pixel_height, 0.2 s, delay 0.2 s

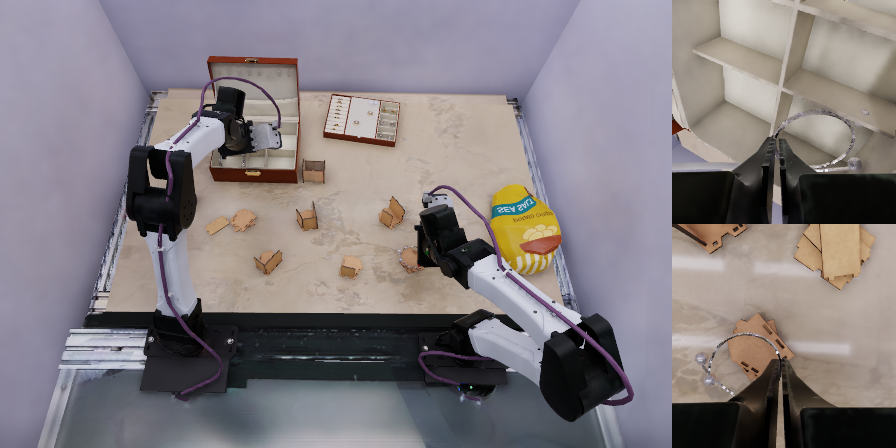R 227 905 404, -3 80 60, 100 0 6, 2. L -261 899 702, 5 88 47, 15 46 -87, 4. Camera 960, 2 88 47, 100 -2 0

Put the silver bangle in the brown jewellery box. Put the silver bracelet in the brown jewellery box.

R425252056500500500498 L232147065500500498496
